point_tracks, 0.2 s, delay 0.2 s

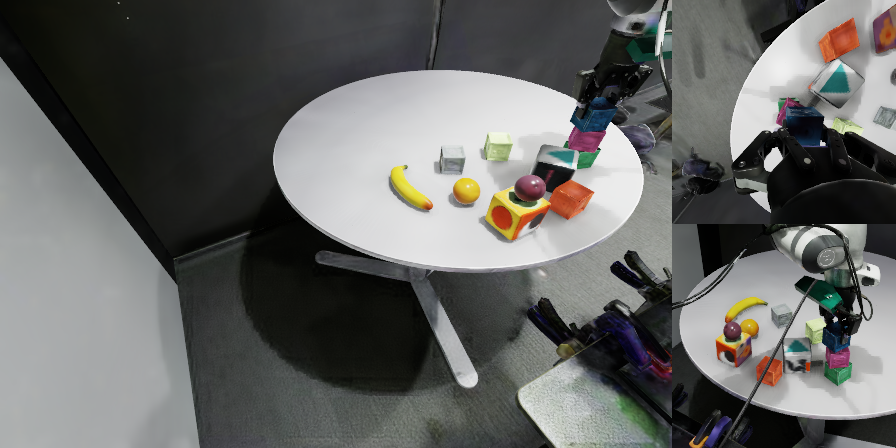R 582 -251 731, 8 70 71, -100 9 3, 54. Camera 533, -8 -70 -71
0: (622.6, 56.0, 0.646)
1: (610.6, 111.1, 0.730)
2: (577.0, 114.4, 0.733)

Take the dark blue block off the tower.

0: (631.3, 42.0, 0.618)
1: (608.4, 101.8, 0.703)
2: (592.3, 103.5, 0.704)
